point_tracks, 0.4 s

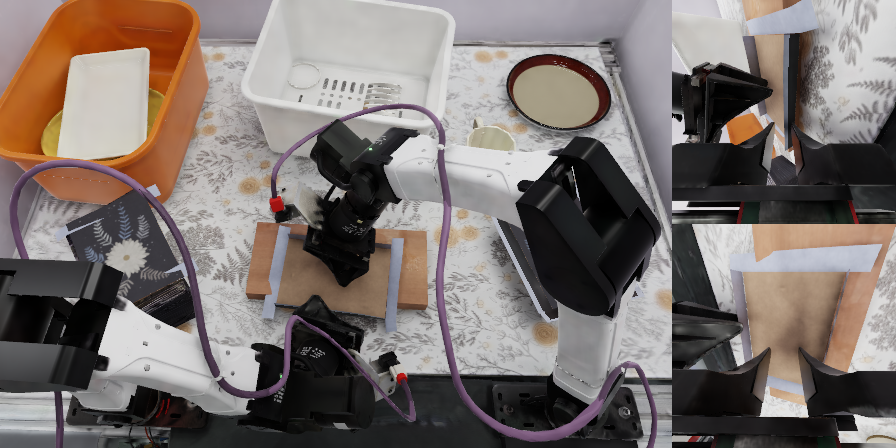R 9 70 787, -44 61 66, 8 -70 71, 39. L -27 130 750, 33 -44 83, -6 87 49, 25. Camera 775, -1 -48 -88
0: (379.1, 221.3, 0.708)
1: (340.0, 283.1, 0.766)
2: (342.8, 254.3, 0.808)
10: (284.8, 364.9, 0.650)
11: (317.2, 322.4, 0.761)
12: (318.6, 298.7, 0.739)

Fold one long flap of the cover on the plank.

0: (379.8, 225.2, 0.714)
1: (342.1, 287.6, 0.771)
2: (345.1, 259.0, 0.814)
10: (287.9, 353.1, 0.673)
11: (319.2, 314.2, 0.784)
12: (320.4, 290.3, 0.762)
